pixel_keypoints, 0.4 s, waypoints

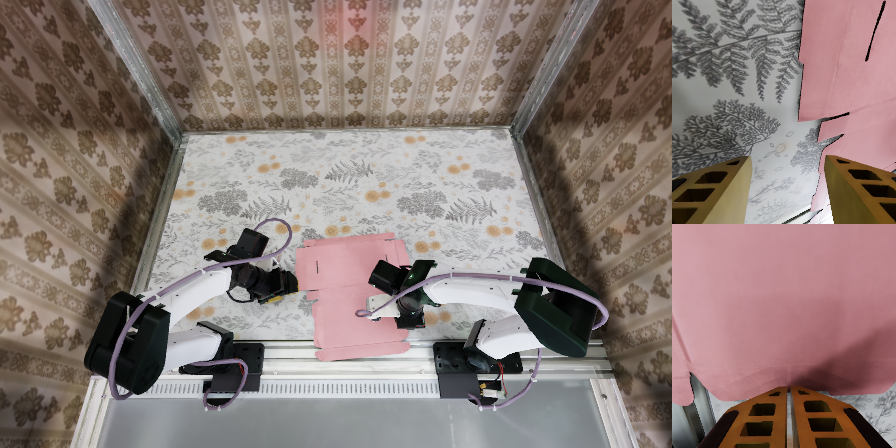R 173 235 936, 3 51 86, -2 -86 51, 0. L -128 179 958, 52 40 75, 84 -38 -38, 42. Camera 946, -3 -50 -86

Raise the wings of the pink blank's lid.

R574617505567645504566634504 L417571512461583499447592504
